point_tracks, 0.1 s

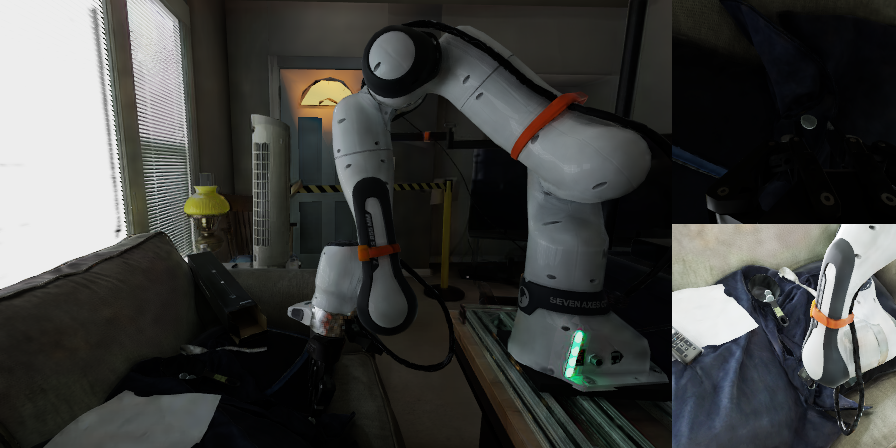R -42 373 667, -17 98 11, 24 15 -96, 30. Camera 535, 0 -99 -16
0: (324.9, 351.1, 0.654)
1: (313.2, 398.0, 0.691)
2: (317.6, 414.7, 0.642)

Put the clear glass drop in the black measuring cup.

0: (323.6, 358.2, 0.657)
1: (312.4, 403.9, 0.695)
2: (316.3, 421.3, 0.647)
